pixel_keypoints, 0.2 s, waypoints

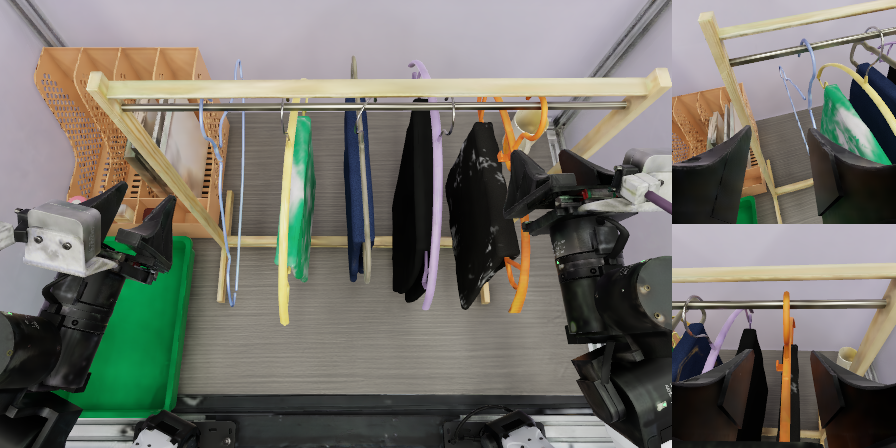R 237 -74 489, -5 -96 29, 100 -3 6, 54. L -212 -29 476, 25 -92 30, 97 26 0, 49. Camera 970, 0 -37 -93

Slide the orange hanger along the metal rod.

R734594487676439499743436497 L266619502341472501277447501
